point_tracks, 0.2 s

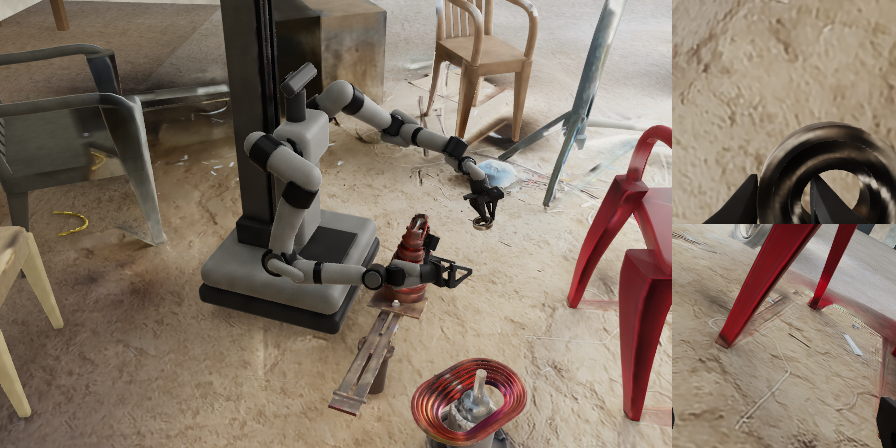R 354 126 1686, 94 -11 31, 33 16 -93, 89. L 482 -18 1865, 31 93 21, -92 35 -16, 22. Base. Camera 1372, 0 -83 -56
0: (422.3, 273.9, 1.649)
1: (450.3, 263.9, 1.737)
2: (470.3, 272.5, 1.636)
10: (478.6, 182.5, 1.841)
11: (482.7, 220.7, 1.862)
12: (494.6, 216.0, 1.869)
base: (0.000, 0.000, 0.000)

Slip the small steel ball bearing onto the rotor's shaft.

0: (428.8, 263.3, 1.663)
1: (451.5, 251.1, 1.761)
2: (475.5, 261.2, 1.665)
10: (481.0, 187.6, 1.802)
11: (487.4, 225.5, 1.824)
12: (493.5, 223.6, 1.825)
